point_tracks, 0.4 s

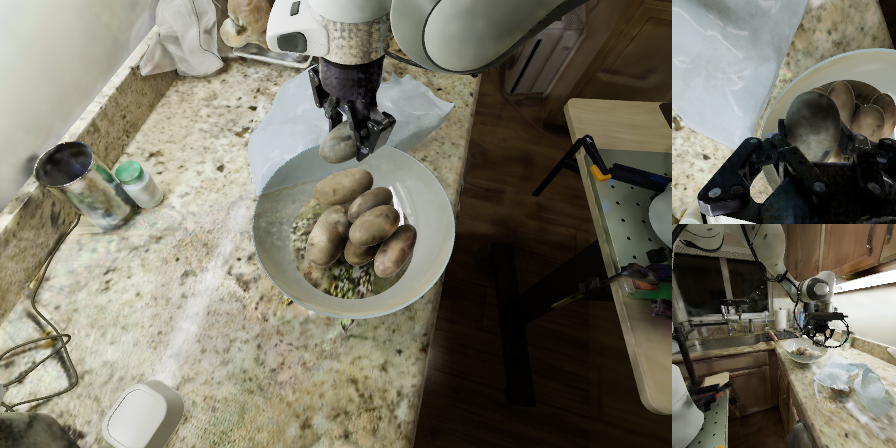R 19 -122 559, 1 46 89, 64 68 -36, 54. Camera 585, -1 -46 -89
0: (351.0, 75.6, 0.452)
1: (332.6, 126.9, 0.572)
2: (365.7, 157.0, 0.545)

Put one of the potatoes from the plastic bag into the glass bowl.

0: (315.1, 110.7, 0.437)
1: (312.8, 163.4, 0.550)
2: (326.6, 179.6, 0.537)
